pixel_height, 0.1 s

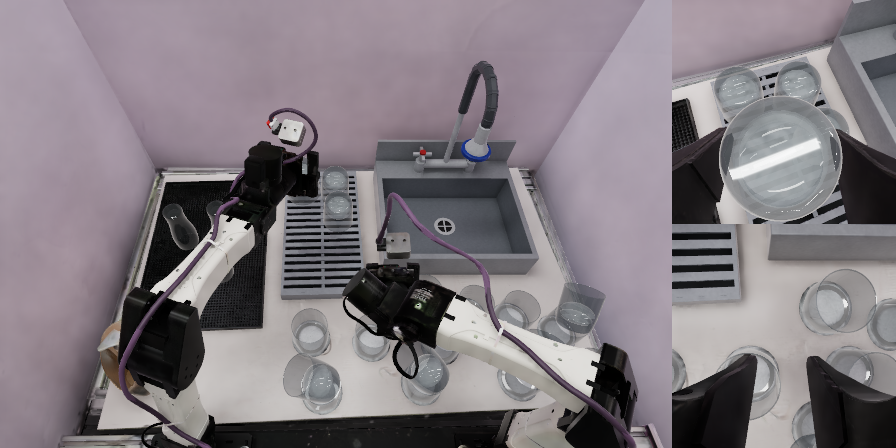R 121 747 351, 11 65 76, 99 -12 -4, 37. L -71 672 614, 32 29 90, 95 -6 -31, 70. Camera 934, 1 82 57, 100 -1 0

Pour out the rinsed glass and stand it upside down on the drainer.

R395304176490494484499 L299185188490498511459
